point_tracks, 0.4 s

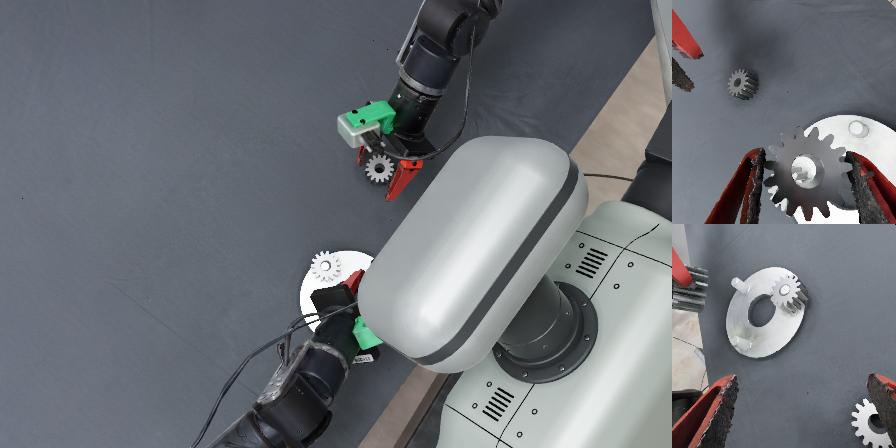R 60 -67 1115, -37 76 54, -46 -65 60, 68. L 35 87 1088, 35 -51 78, 39 84 37, 42. Camera 1205, 0 -18 -98
0: (418.4, 98.3, 1.050)
1: (397.3, 194.6, 1.089)
2: (364.8, 153.7, 1.141)
10: (330.1, 349.0, 0.994)
11: (372.2, 310.2, 1.100)
12: (354.1, 271.5, 1.077)

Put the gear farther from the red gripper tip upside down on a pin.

0: (428.8, 82.3, 1.081)
1: (414.1, 168.7, 1.150)
2: (363.2, 131.2, 1.163)
10: (347.4, 341.5, 1.019)
11: (387.4, 299.7, 1.118)
12: (375.9, 290.0, 1.119)
